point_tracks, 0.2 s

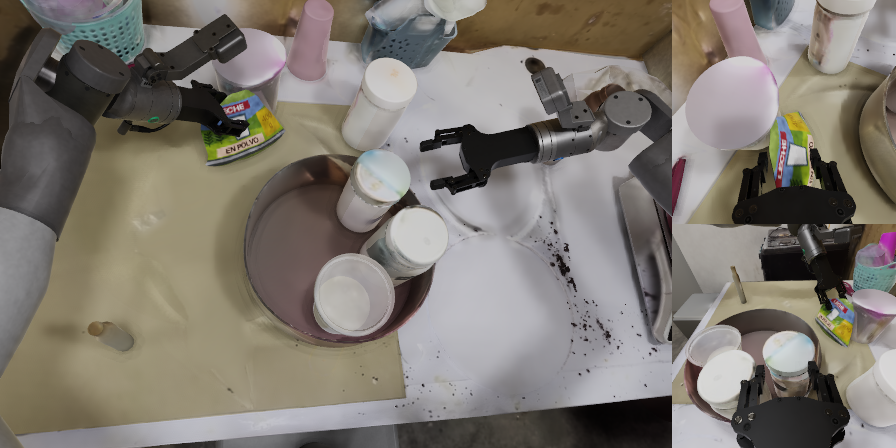R 139 -85 626, -98 21 6, -17 -92 35, 54. L -167 -179 699, 39 -13 91, 61 77 -16, 53. Camera 695, 21 -37 -90
0: (518.1, 145.8, 0.619)
1: (440.4, 187.5, 0.613)
2: (427.4, 141.8, 0.639)
10: (176.5, 102.5, 0.590)
11: (244.3, 128.5, 0.694)
12: (218.0, 95.1, 0.705)

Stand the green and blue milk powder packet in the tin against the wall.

0: (517.9, 145.9, 0.619)
1: (440.2, 187.3, 0.614)
2: (427.2, 142.3, 0.639)
10: (179.7, 107.2, 0.603)
11: (244.6, 130.4, 0.707)
12: (221.2, 100.8, 0.717)
